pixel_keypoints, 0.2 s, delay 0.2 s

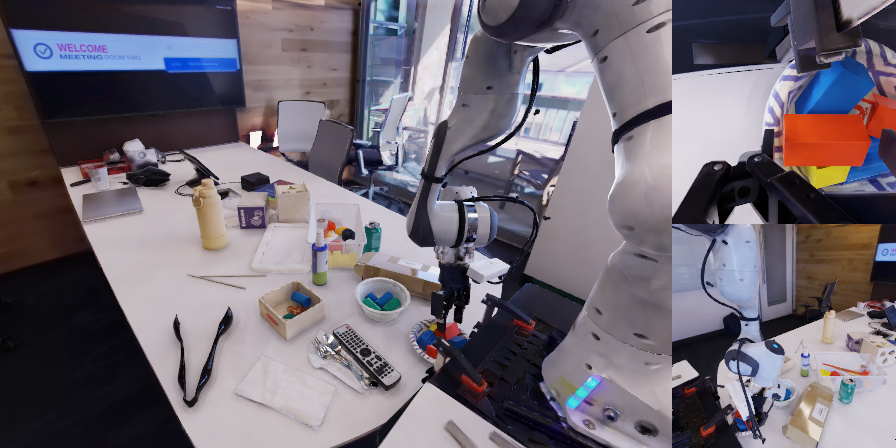R 286 255 817, -1 99 13, -75 8 -65, 76. Camera 657, 2 -89 -46

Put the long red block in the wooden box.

R616583501622645498604660504
